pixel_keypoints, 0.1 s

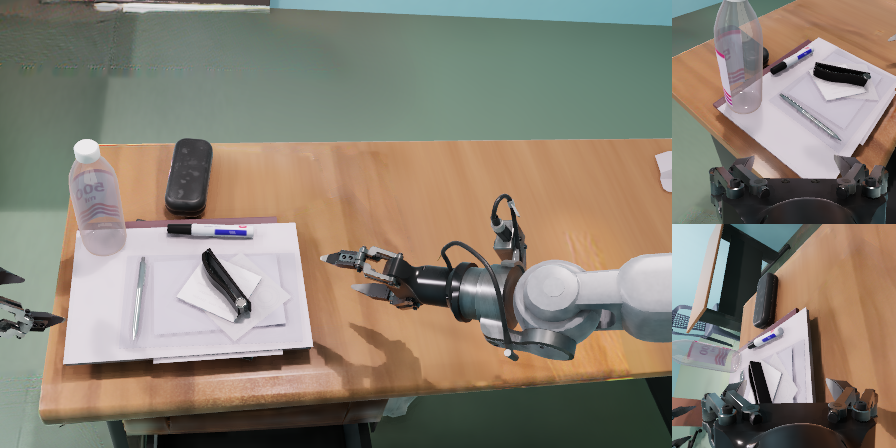R 6 66 952, -83 -7 56, 46 48 74, 88. L -365 93 869, 42 16 89, 75 50 -44, 88. Camera 872, 12 -63 -76

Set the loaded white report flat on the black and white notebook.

done
